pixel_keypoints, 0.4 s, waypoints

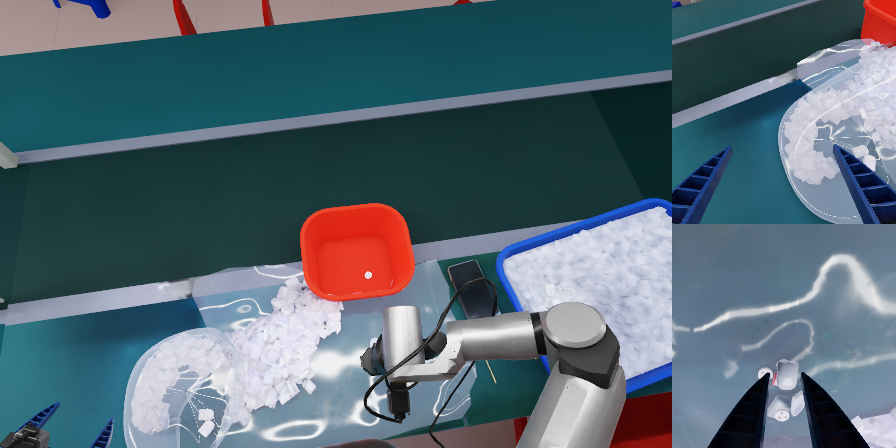R 113 318 1037, 0 42 91, -100 8 -4, 30. L -465 355 837, 18 -48 86, 97 24 -7, 102. Camera 1115, 0 -43 -90

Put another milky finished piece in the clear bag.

R547699512558709508539712512 L198872500279804500216775500
